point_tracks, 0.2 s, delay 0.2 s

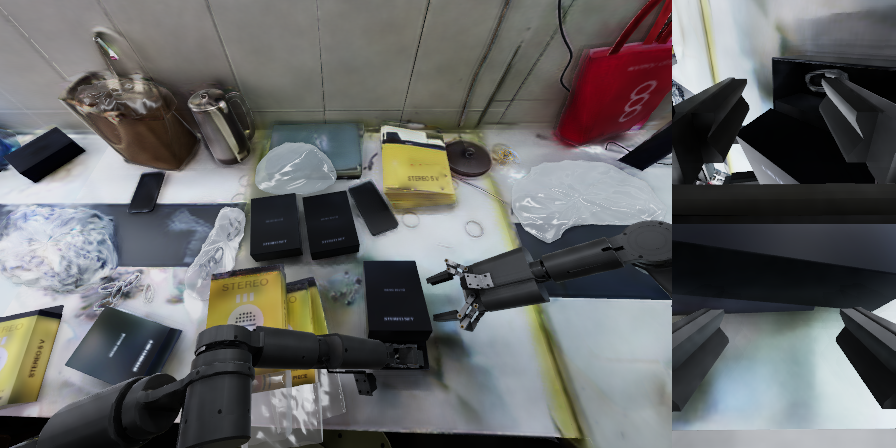R 216 167 576, -62 42 66, 2 -84 55, 69. L 125 251 487, 74 35 58, -67 35 65, 48. Camera 635, -3 -49 -87
0: (488.2, 285.1, 0.496)
1: (437.7, 320.3, 0.551)
2: (430.1, 280.3, 0.600)
10: (358.8, 354.5, 0.418)
11: (388.4, 358.3, 0.509)
12: (419.0, 357.8, 0.464)

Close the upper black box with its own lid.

0: (488.2, 285.1, 0.496)
1: (437.7, 320.6, 0.551)
2: (430.0, 280.0, 0.600)
10: (357.7, 353.0, 0.400)
11: (399.2, 357.0, 0.475)
12: (408.5, 356.8, 0.462)
